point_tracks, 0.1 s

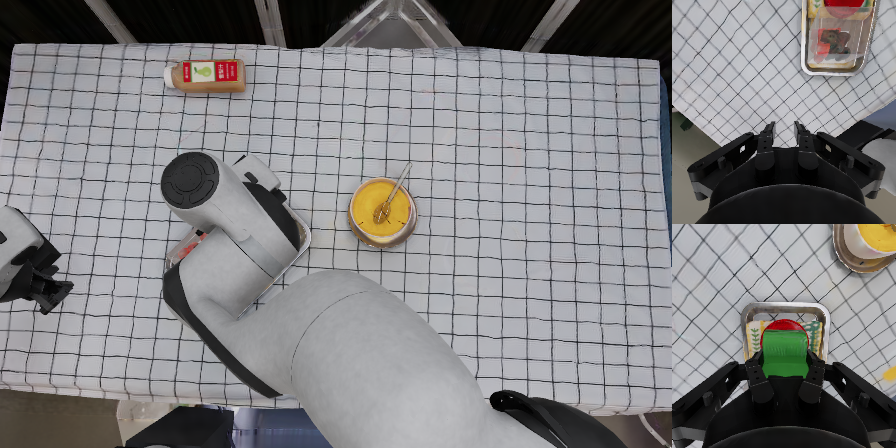R -161 7 836, 1 17 98, 71 69 -13, 59. L -447 88 734, 0 17 99, 72 68 -12, 30. Camera 911, 0 -17 -99
0: (232.1, 215.2, 0.718)
1: (232.5, 212.8, 0.841)
2: (262.3, 243.2, 0.831)
10: (0.3, 274.4, 0.615)
11: (64.9, 290.2, 0.731)
12: (44.4, 268.2, 0.737)

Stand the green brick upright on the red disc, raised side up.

0: (231.9, 215.9, 0.726)
1: (239.5, 221.0, 0.847)
2: (254.2, 235.9, 0.842)
10: (0.3, 274.5, 0.615)
11: (64.8, 290.2, 0.731)
12: (44.4, 268.2, 0.737)
